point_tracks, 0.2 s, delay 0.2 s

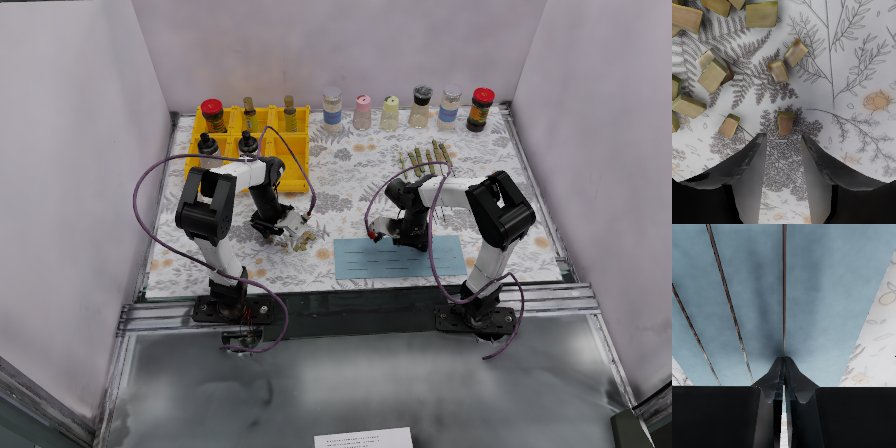R 233 67 1382, -1 59 80, -3 -80 59, 1. L -178 24 1387, 22 70 68, -52 68 -52, 27. Camera 1155, 0 -61 -79
0: (428.1, 222.2, 1.285)
1: (421.7, 251.6, 1.376)
2: (420.7, 245.2, 1.388)
10: (256.9, 200.8, 1.305)
11: (266.1, 238.5, 1.375)
12: (276.1, 226.8, 1.400)

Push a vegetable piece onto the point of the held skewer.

0: (424.8, 235.1, 1.230)
1: (420.2, 254.1, 1.339)
2: (421.2, 247.1, 1.345)
10: (262.1, 201.4, 1.298)
11: (278.6, 235.2, 1.375)
12: (278.2, 221.5, 1.405)
